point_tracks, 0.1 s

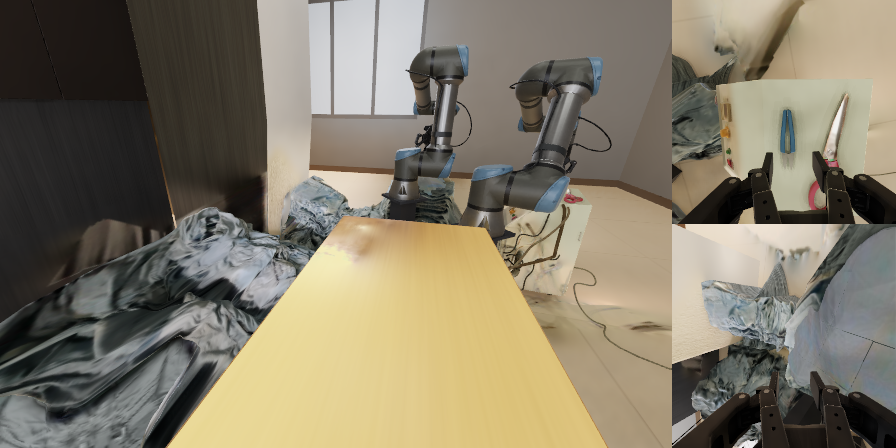R 489 -427 1741, -57 77 29, 82 54 19, 40. L 1099 -227 1464, 8 91 41, 91 10 -40, 48. Camera 975, 0 -93 -38
0: (431.2, 135.5, 1.707)
1: (413.9, 149.7, 1.736)
2: (421.6, 155.6, 1.747)
10: (560.4, 154.9, 1.414)
11: (563.0, 179.2, 1.450)
12: (546.6, 178.6, 1.477)

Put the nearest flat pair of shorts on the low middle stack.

0: (412.7, 135.0, 1.742)
1: (398.3, 150.7, 1.756)
2: (406.0, 155.5, 1.776)
10: (560.4, 154.9, 1.414)
11: (562.9, 179.2, 1.450)
12: (546.6, 178.6, 1.477)
